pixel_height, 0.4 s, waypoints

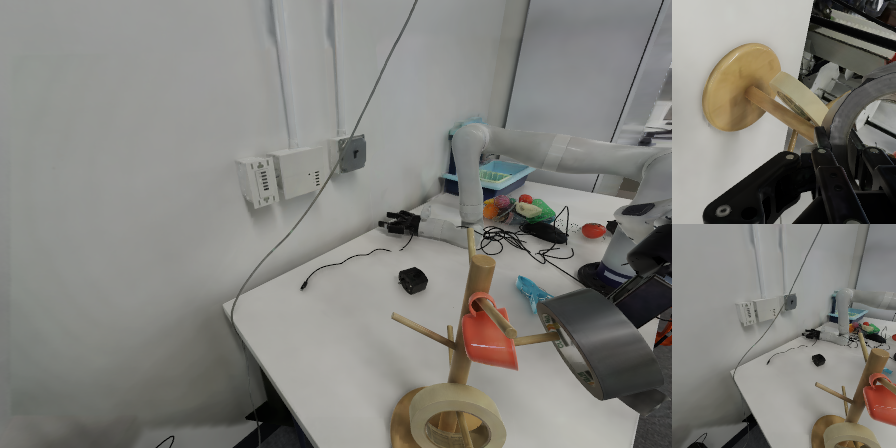R 287 292 229, -75 60 -26, -40 -74 -55, 16. Camera 517, -3 45 89, 100 6 0

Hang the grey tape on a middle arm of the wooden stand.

R540349198501501499484
